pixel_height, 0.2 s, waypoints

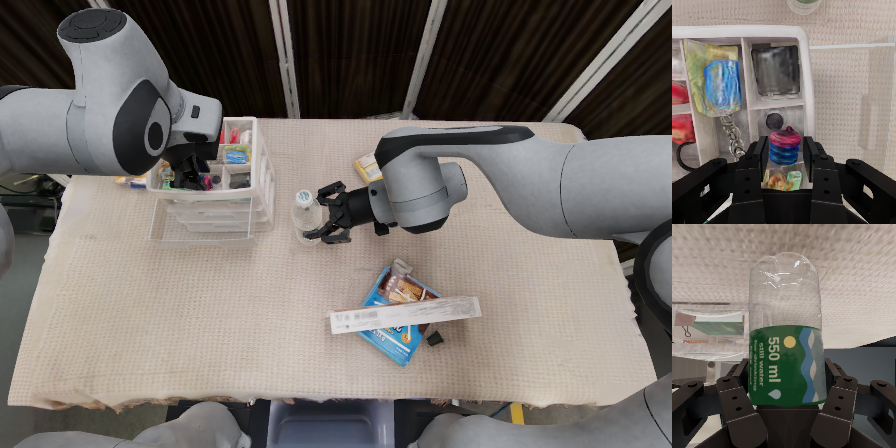R -62 742 302, -91 42 -8, 8 -1 -100, 58. L -261 605 340, 0 100 0, -3 0 -100, 31. Camera 841, 0 93 37, 100 0 0

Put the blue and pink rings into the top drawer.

R310221097501499500461 L200174240500501499499
